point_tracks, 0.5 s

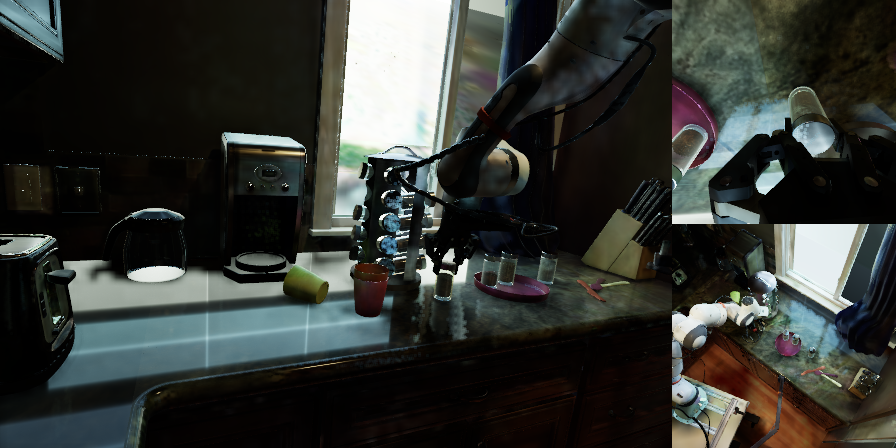R 269 112 935, -11 92 36, -97 -2 -24, 43. Camera 349, 7 -98 -19
0: (456.6, 224.2, 0.891)
1: (457.1, 269.3, 0.943)
2: (433.9, 269.6, 0.927)

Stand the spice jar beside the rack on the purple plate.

0: (461.1, 200.0, 0.877)
1: (454.3, 247.4, 0.922)
2: (445.6, 247.4, 0.916)
